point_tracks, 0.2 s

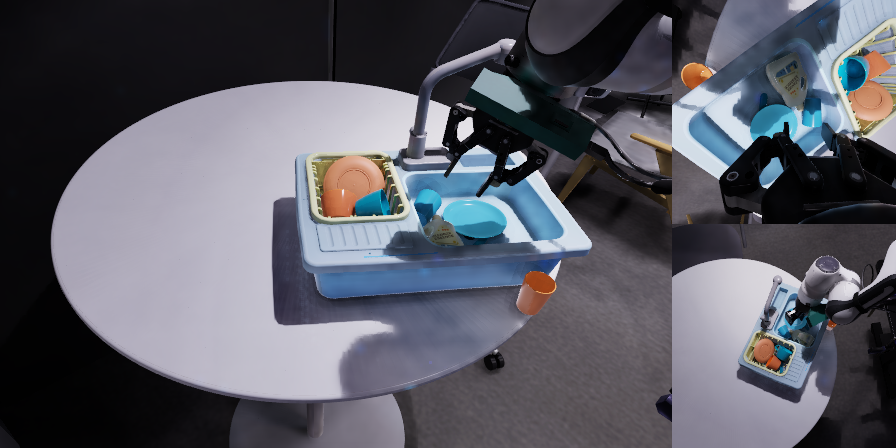R 187 -64 653, -30 64 71, -83 -54 14, 49. Camera 502, 3 -76 -65
0: (513.9, 111.4, 0.568)
1: (487.2, 192.1, 0.648)
2: (445.3, 166.9, 0.658)

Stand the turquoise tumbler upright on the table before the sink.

0: (499.0, 110.1, 0.593)
1: (471.2, 189.2, 0.670)
2: (432.0, 162.9, 0.680)
